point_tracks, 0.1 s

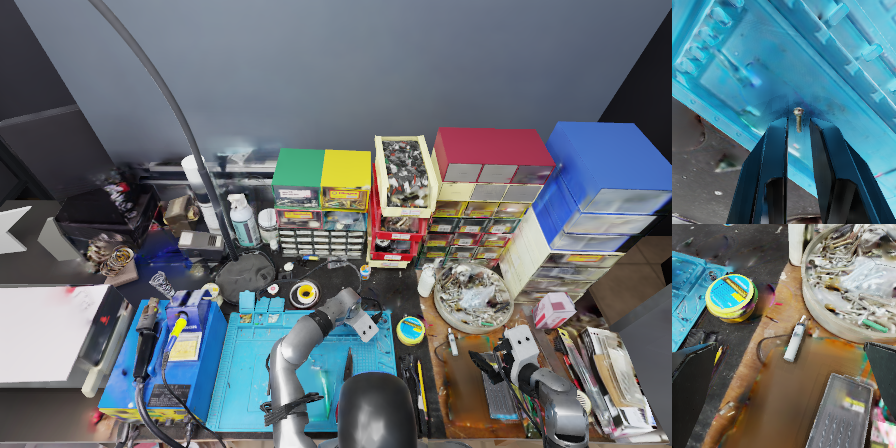R 340 277 781, -34 -18 92, 93 -23 30, 82. L 33 275 980, 2 54 84, -73 59 -36, 11. Camera 935, 0 -65 -76
0: (534.6, 379.2, 0.671)
1: (469.7, 355.5, 0.766)
2: (505.9, 340.1, 0.796)
10: (348.1, 307.4, 0.879)
11: (343.9, 325.7, 0.975)
12: (351.8, 318.0, 0.986)

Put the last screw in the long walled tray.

0: (534.6, 379.2, 0.671)
1: (469.6, 355.5, 0.766)
2: (505.8, 340.1, 0.796)
10: (348.1, 306.6, 0.878)
11: (344.1, 324.8, 0.973)
12: (352.1, 317.1, 0.984)
